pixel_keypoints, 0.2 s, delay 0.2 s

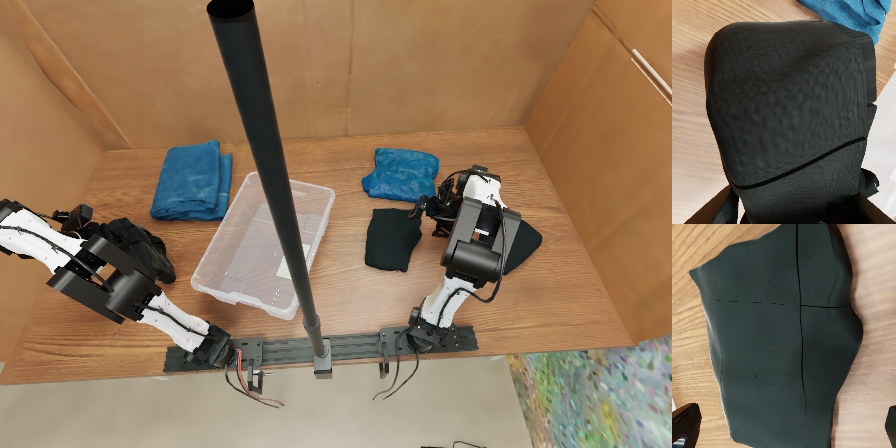R 250 2 971, -44 31 84, 82 51 24, 91. L -524 56 813, 26 10 96, 82 -55 -17, 50. Camera 926, -1 -52 -85

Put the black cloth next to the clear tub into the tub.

R616483505570489502601521504 L232532500287530504279540496
